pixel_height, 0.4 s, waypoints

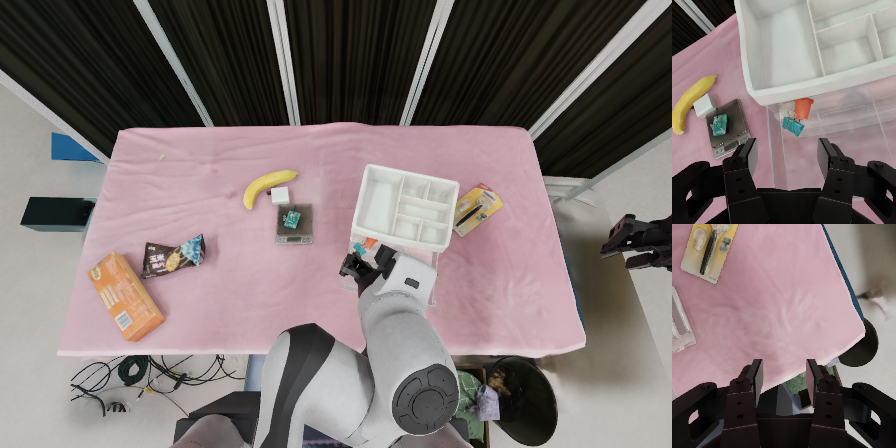R 483 490 134, 0 100 0, 88 1 -47, 35. L 66 590 145, -6 79 60, 89 32 -32, 50. Camera 839, 0 93 36, 100 0 0

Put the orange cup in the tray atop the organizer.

R624256350500500500501 L377273232498516500500
